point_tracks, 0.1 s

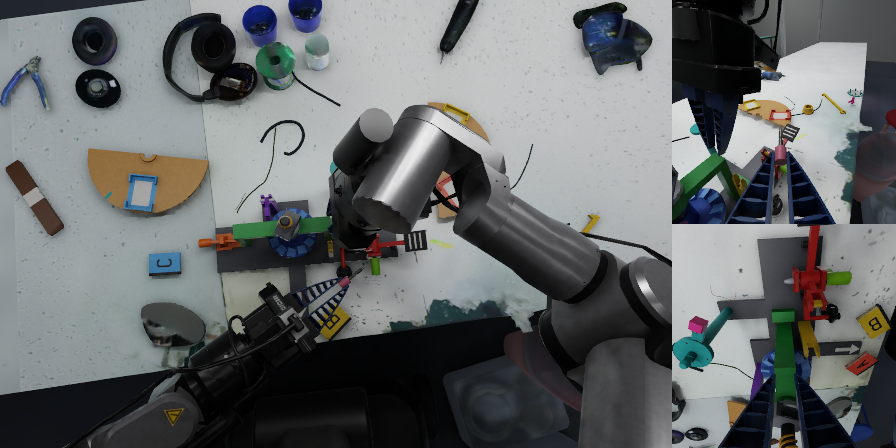R -8 -5 730, -27 18 95, 9 98 -16, 19. L 4 93 691, 78 -56 29, 61 79 -11, 11. Camera 859, 0 -17 -99
0: (354.7, 203.6, 0.617)
1: (329.8, 208.5, 0.734)
2: (331.9, 232.7, 0.727)
10: (272.0, 338.3, 0.656)
11: (344.7, 295.6, 0.689)
12: (332.1, 278.9, 0.692)

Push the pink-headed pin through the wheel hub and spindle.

0: (354.8, 203.8, 0.617)
1: (330.0, 208.9, 0.734)
2: (332.0, 232.5, 0.728)
10: (271.3, 338.2, 0.657)
11: (341.4, 292.4, 0.691)
12: (333.2, 281.6, 0.694)
